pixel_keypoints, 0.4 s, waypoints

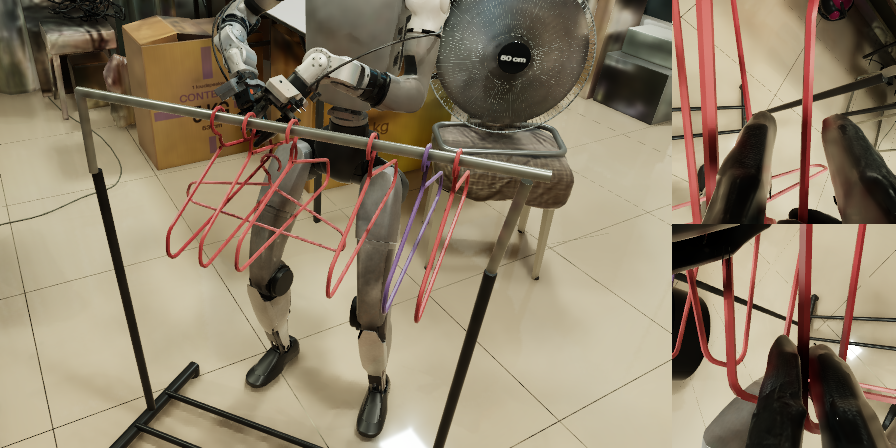R -146 -172 1159, 29 93 -24, -84 36 41, 6. L -152 -164 1082, -70 71 7, -71 -71 4, 27. Camera 1317, 5 -83 -55

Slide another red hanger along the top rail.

R411290500430366501422373499 L462292498406347496425377496
